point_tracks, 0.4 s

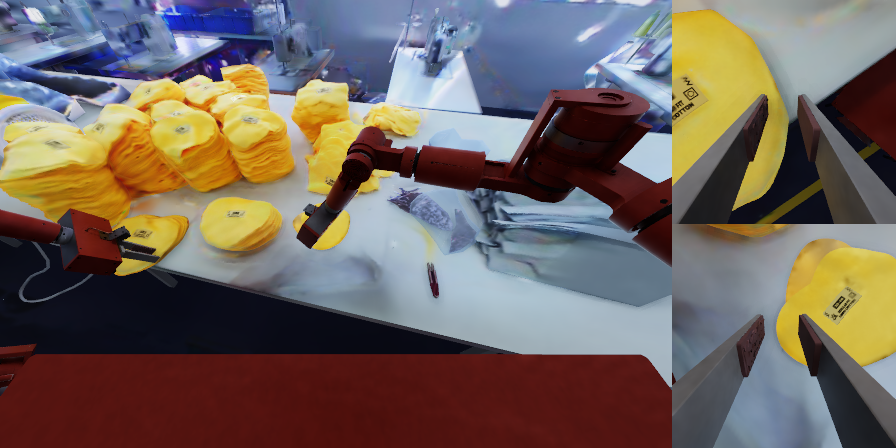R -62 31 642, -33 41 85, 54 -66 53, 31. L -508 84 627, 33 34 88, 66 58 -47, 26. Base. Head 0 51. Camera 581, 0 -63 -78
0: (326.4, 216.0, 0.540)
1: (308.6, 241.2, 0.629)
2: (319.3, 229.0, 0.655)
10: (96.0, 243.0, 0.521)
11: (153.2, 260.2, 0.616)
12: (148.5, 249.3, 0.638)
base: (0.000, 0.000, 0.000)
head: (-0.001, 0.898)

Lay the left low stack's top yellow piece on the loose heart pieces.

0: (355.2, 215.3, 0.494)
1: (332.6, 241.2, 0.587)
2: (347.6, 230.2, 0.612)
10: (99.8, 245.1, 0.529)
11: (155.6, 260.5, 0.626)
12: (151.6, 251.4, 0.644)
head: (0.000, 0.897)
